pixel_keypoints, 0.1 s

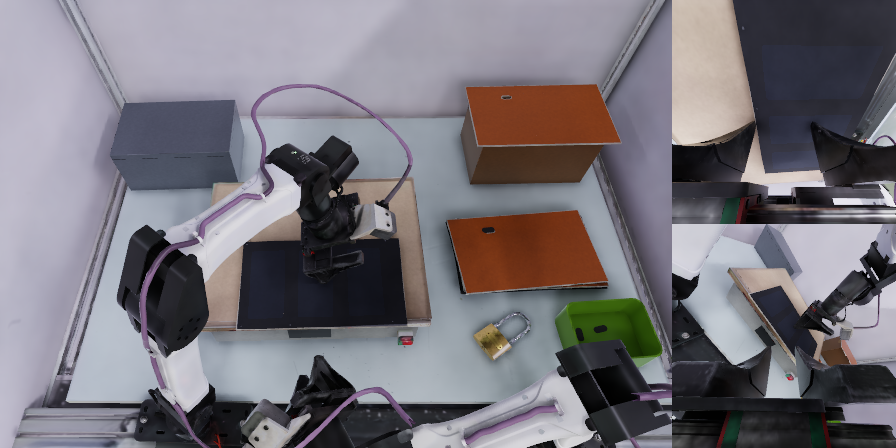R -39 216 727, -47 -64 61, 55 -75 -36, 37. L -17 58 907, 34 54 77, 2 81 -58, 86. Camera 937, -2 -54 -84

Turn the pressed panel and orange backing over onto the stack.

R514833500462741501485700499 L462509479488609468488536479
